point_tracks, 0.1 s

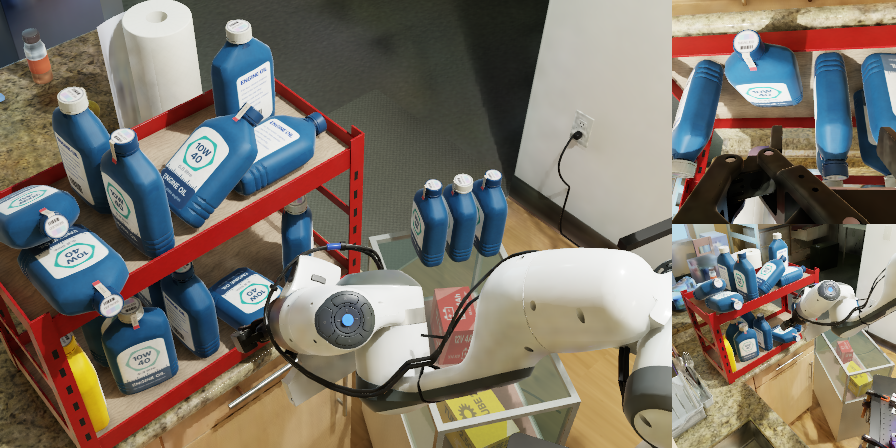R -111 152 1333, -36 11 92, -82 43 -38, 70. Camera 1315, 0 -70 -72
0: (288.5, 321.4, 1.222)
1: (289.0, 308.6, 1.350)
2: (239.0, 336.1, 1.316)

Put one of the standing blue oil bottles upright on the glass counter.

0: (263.7, 315.1, 1.244)
1: (262.6, 294.2, 1.370)
2: (211.7, 318.2, 1.336)
